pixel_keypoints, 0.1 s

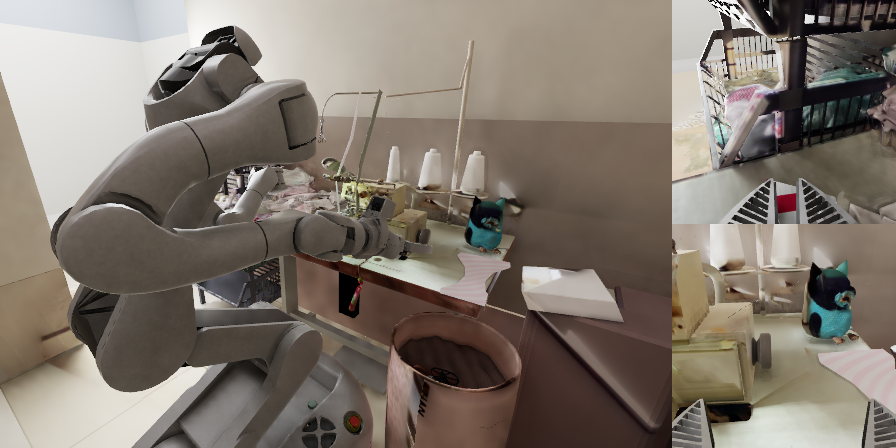R 187 50 861, 59 10 80, 77 22 -60, 119. L -377 -103 1433, -49 16 86, 84 -18 51, 15. Camera 443, 0 -94 -34

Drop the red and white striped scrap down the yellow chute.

R549525500549520497594538503 L422456492418463492413465497
